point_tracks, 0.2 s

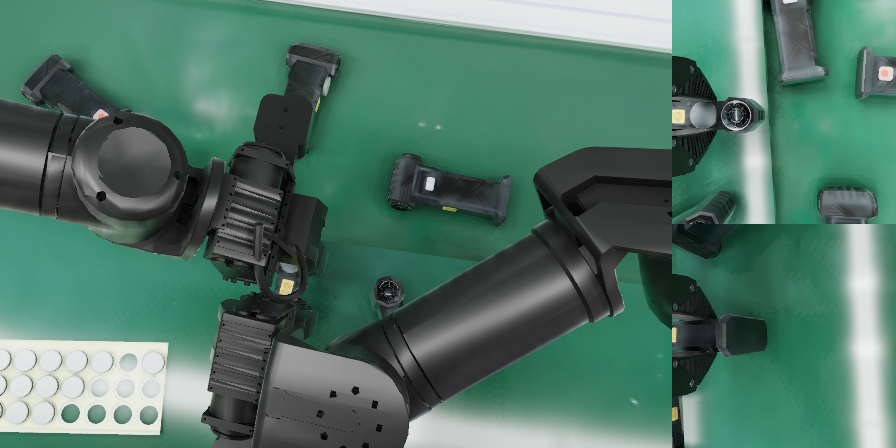R -63 98 746, 7 -6 100, -98 -20 6, 28. L -52 43 736, 0 27 96, 98 20 -6, 25. Camera 810, 0 -27 -96
0: (262.9, 332.5, 0.626)
1: (302.4, 312.9, 0.744)
2: (261.9, 304.3, 0.747)
10: (281.8, 234.5, 0.621)
11: (309.9, 265.7, 0.735)
12: (271.3, 257.5, 0.737)

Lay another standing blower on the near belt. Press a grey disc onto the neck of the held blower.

0: (262.6, 332.1, 0.626)
1: (290.1, 310.0, 0.745)
2: (273.4, 306.4, 0.746)
10: (280.9, 234.5, 0.621)
11: (314.6, 266.8, 0.734)
12: (265.0, 256.2, 0.738)
